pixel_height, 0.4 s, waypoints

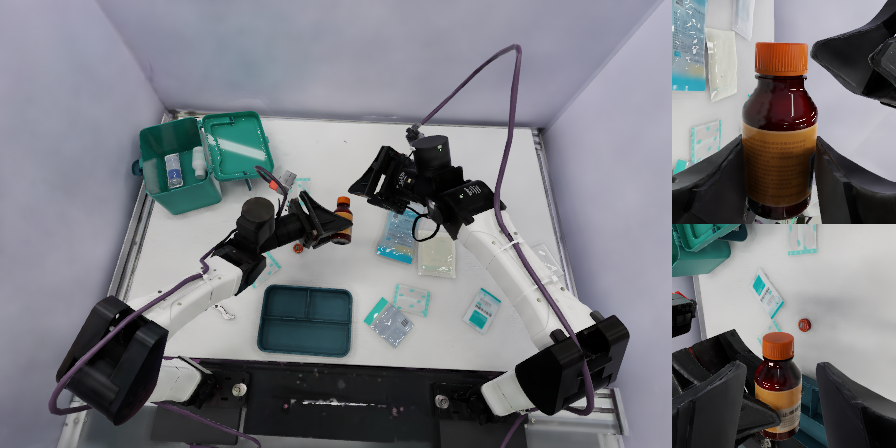R 59 632 341, -57 63 53, 72 69 -5, 49. L 12 675 284, 85 24 47, 27 -96 1, 44. Camera 866, 0 92 39, 100 0 0

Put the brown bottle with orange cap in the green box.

R367192243501501501501 L342226191500500500456
